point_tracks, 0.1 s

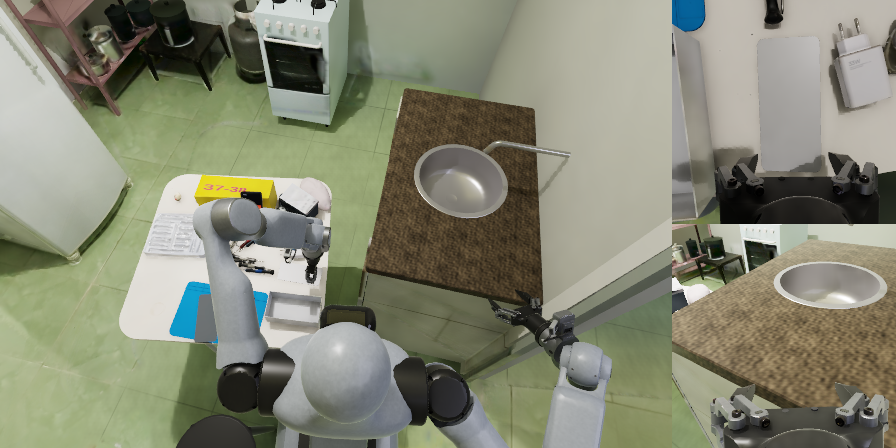R 494 211 1127, -24 -38 89, 96 -25 15, 90. L -79 180 1392, -1 51 86, 17 -85 50, 81. Camera 1311, 0 -52 -86
0: (530.9, 319.6, 1.020)
1: (486.0, 300.1, 1.119)
2: (518.9, 289.9, 1.136)
10: (313.2, 259.2, 1.289)
11: (317.1, 260.9, 1.417)
12: (311.6, 286.0, 1.367)

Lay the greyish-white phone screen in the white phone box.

10: (313.9, 260.1, 1.292)
11: (318.0, 262.0, 1.421)
12: (312.5, 287.0, 1.370)
